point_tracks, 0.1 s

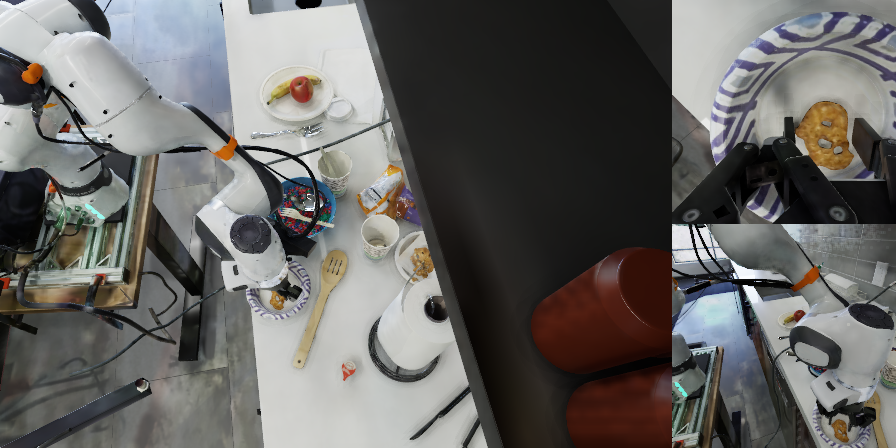R -137 159 1029, 2 41 91, 86 45 -22, 48. Camera 1010, 1 -45 -89
0: (271.0, 275.1, 0.920)
1: (267.0, 283.5, 1.037)
2: (290.7, 297.3, 1.022)

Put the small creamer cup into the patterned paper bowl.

0: (270.5, 274.5, 0.919)
1: (266.6, 283.0, 1.036)
2: (290.2, 296.8, 1.021)
